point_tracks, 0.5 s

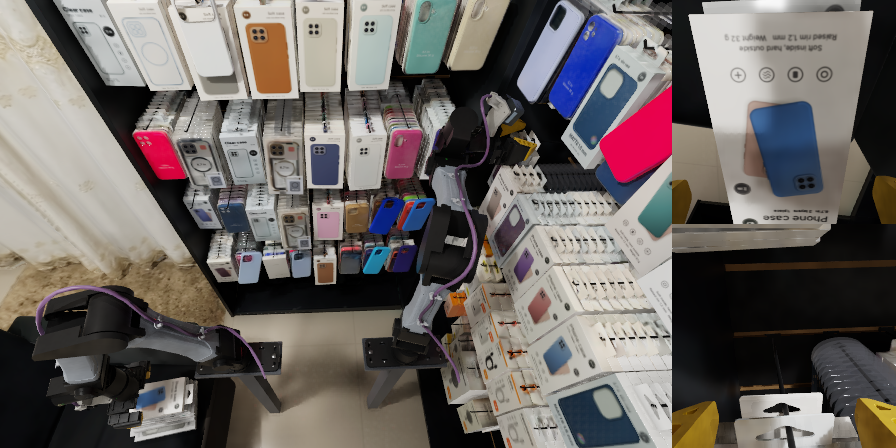R 431 -200 754, 100 -5 -7, 0 81 -59, 66. L -512 455 873, -1 63 78, -18 -77 62, 92. Camera 1192, 2 -60 -80
0: (471.4, 139.7, 0.763)
1: (519.3, 124.0, 0.780)
2: (532.1, 148.7, 0.729)
10: (118.4, 385.5, 0.780)
11: (145.1, 374.7, 0.908)
12: (137.4, 420.8, 0.839)

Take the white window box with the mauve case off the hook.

0: (471.5, 140.1, 0.765)
1: (518.8, 124.4, 0.783)
2: (532.0, 148.8, 0.731)
10: (110.1, 383.3, 0.758)
11: (138.8, 372.3, 0.886)
12: (130.2, 420.1, 0.816)
